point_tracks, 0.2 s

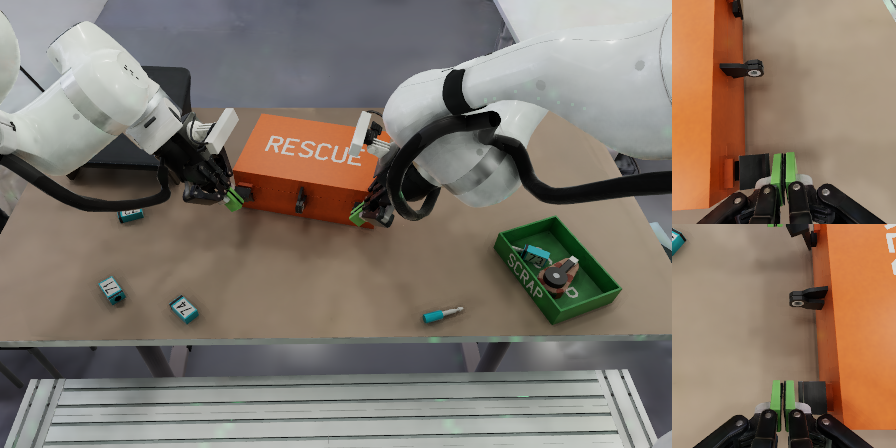R 39 -14 852, -58 45 68, 21 -73 66, 0. L -175 -38 879, 56 63 54, -21 73 -65, 0. Camera 713, 2 -66 -75
0: (407.9, 178.7, 0.771)
1: (358.3, 219.8, 0.846)
2: (360.4, 211.1, 0.859)
10: (184.3, 152.5, 0.815)
11: (232.3, 206.1, 0.873)
12: (236.2, 197.9, 0.886)

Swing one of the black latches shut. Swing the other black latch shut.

0: (409.5, 173.5, 0.772)
1: (359.9, 215.1, 0.847)
2: (362.0, 206.6, 0.861)
10: (184.9, 146.7, 0.815)
11: (232.7, 200.8, 0.873)
12: (236.6, 192.7, 0.886)
